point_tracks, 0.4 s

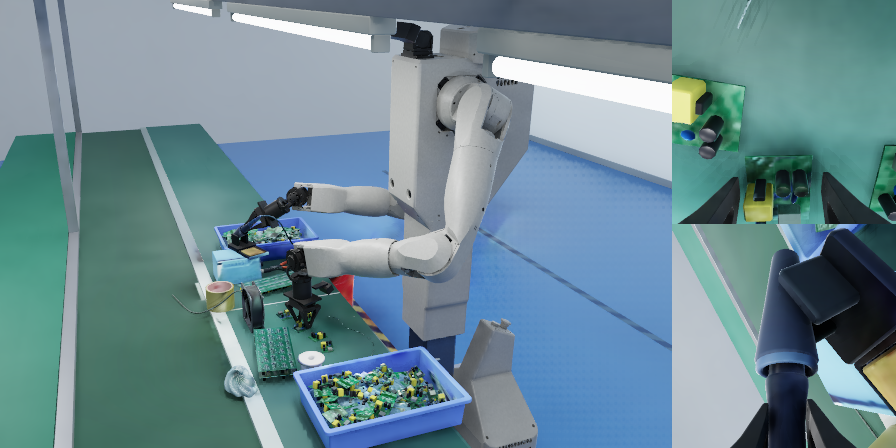R -303 9 2235, -83 48 29, 50 87 -2, 20. L -97 296 1937, 3 94 34, 65 25 -72, 45. Camera 960, 0 -94 -34
0: (276.3, 209.6, 2.201)
1: (245.6, 221.5, 2.236)
2: (251.3, 231.5, 2.235)
10: (301.8, 286.3, 1.896)
11: (310.2, 326.5, 1.914)
12: (297.1, 318.8, 1.961)

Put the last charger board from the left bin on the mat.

0: (276.2, 209.5, 2.201)
1: (243.3, 217.5, 2.236)
2: (253.6, 235.4, 2.235)
10: (301.7, 282.7, 1.892)
11: (310.3, 323.1, 1.909)
12: (296.8, 315.3, 1.957)
